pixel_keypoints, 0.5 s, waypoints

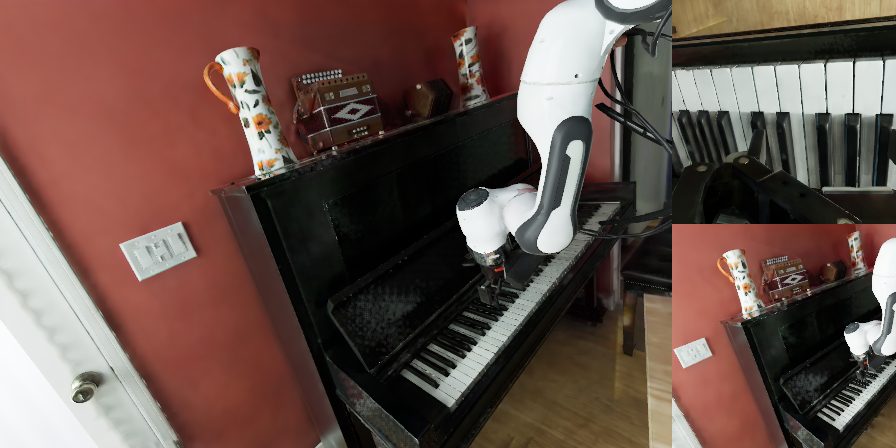R 473 197 779, 49 74 46, -72 65 -27, 89. Camera 601, -28 -92 -29

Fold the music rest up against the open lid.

R643538568666551564638586607
